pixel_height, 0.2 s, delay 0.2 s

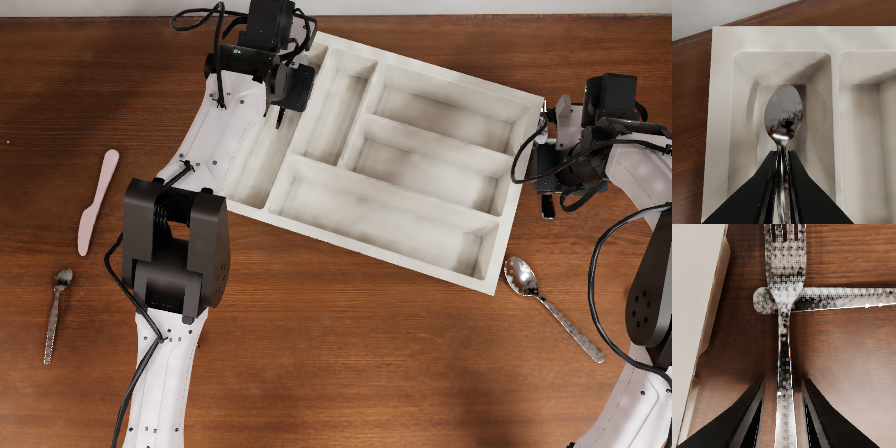R 341 888 403, -6 96 27, 100 7 -1, 29. L -54 856 542, 17 86 48, 95 -1 -32, 10. Camera 903, 2 94 34, 100 -2 0

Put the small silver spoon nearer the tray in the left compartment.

R546182011498500500501 L289093028497500501490
